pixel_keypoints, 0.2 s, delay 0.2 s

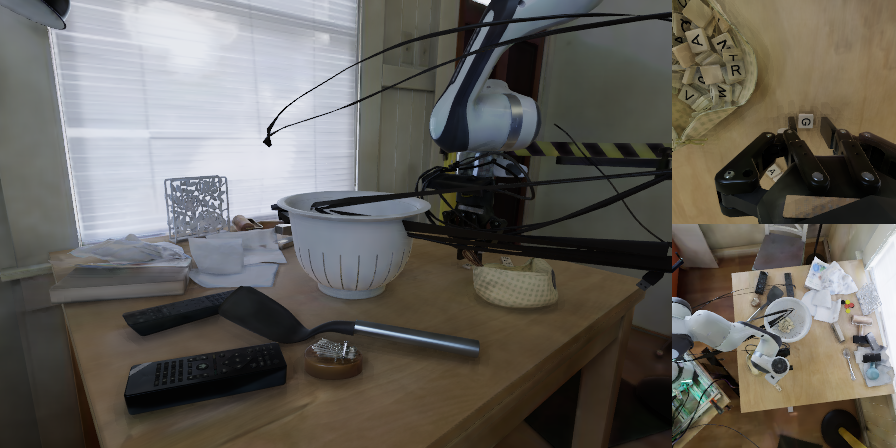R 281 68 829, -1 98 22, -62 -18 76, 35. Camera 275, 1 -97 -23

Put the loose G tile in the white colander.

R636471504645560501620549507
